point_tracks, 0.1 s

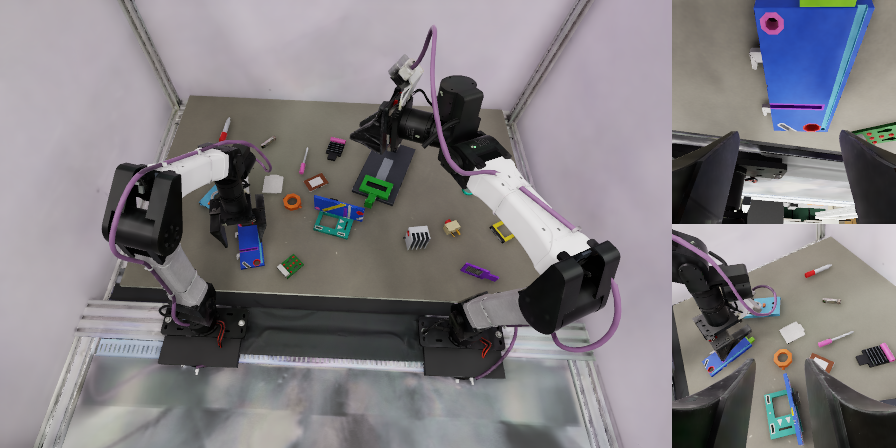R 51 -194 710, -88 -33 35, 48 -67 57, 40. L -243 38 912, -3 61 79, 98 -14 15, 83. Camera 869, 2 -49 -87
0: (417.7, 143.1, 0.668)
1: (354.3, 136.1, 0.693)
2: (367.3, 120.7, 0.727)
10: (233.6, 209.1, 0.817)
11: (262.8, 235.6, 0.920)
12: (222.4, 241.6, 0.904)

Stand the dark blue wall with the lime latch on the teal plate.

0: (417.7, 142.9, 0.668)
1: (354.3, 136.1, 0.693)
2: (367.3, 120.6, 0.727)
10: (234.8, 202.2, 0.817)
11: (265.1, 224.0, 0.927)
12: (225.3, 230.3, 0.915)
